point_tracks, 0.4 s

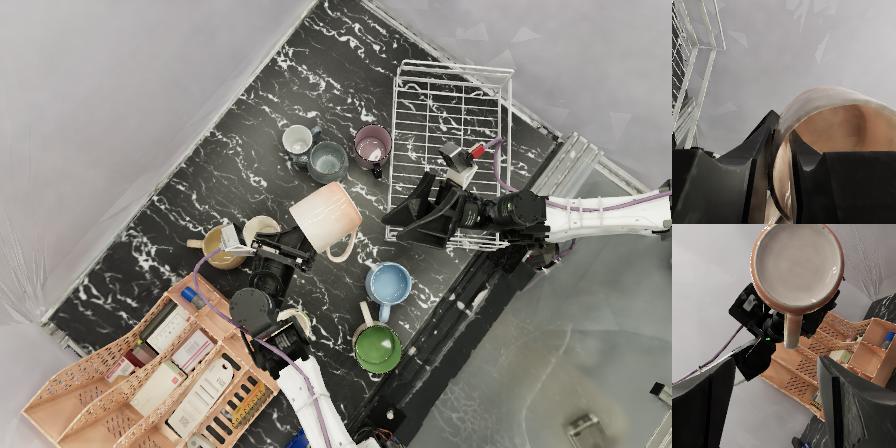R 101 -1 730, -94 -11 -31, -25 -41 88, 61. L -33 -6 748, 33 -93 18, -10 -22 -97, 9. Camera 1057, 0 -13 -99
0: (458.1, 231.0, 0.768)
1: (406.0, 233.8, 0.694)
2: (388.1, 214.2, 0.765)
10: (292.6, 287.7, 0.726)
11: (315.7, 218.8, 0.734)
12: (318.1, 222.7, 0.762)

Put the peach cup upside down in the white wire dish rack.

0: (457.4, 231.1, 0.770)
1: (404.8, 234.0, 0.698)
2: (387.6, 214.4, 0.768)
10: (292.0, 286.9, 0.725)
11: (315.8, 218.5, 0.736)
12: (317.4, 221.1, 0.755)
